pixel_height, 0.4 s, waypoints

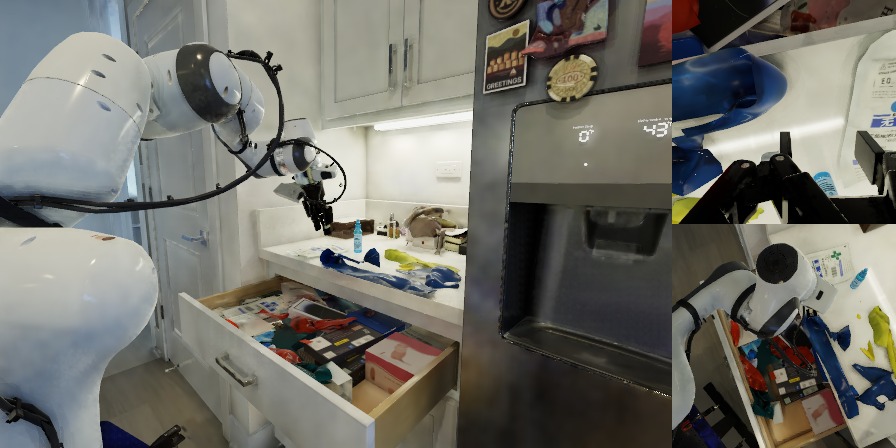R -44 181 1028, 19 94 28, -58 -12 81, 50. Camera 293, 0 16 99, 100 0 0

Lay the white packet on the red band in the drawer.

R306228116500435491501
